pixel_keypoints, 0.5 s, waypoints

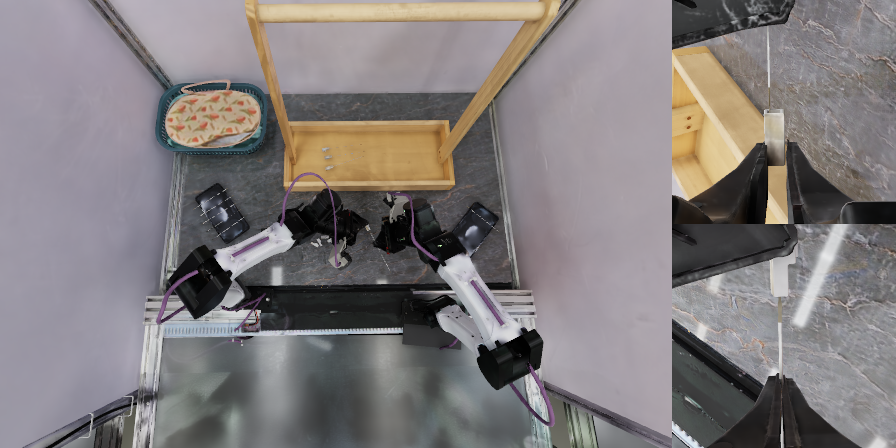R 119 51 879, -60 -10 80, 79 -25 56, 0. L 81 4 892, 83 26 49, -55 44 71, 8. Camera 1004, 0 -21 -98

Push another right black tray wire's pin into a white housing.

R569524504536516505538514500 L494487500525507495530503502
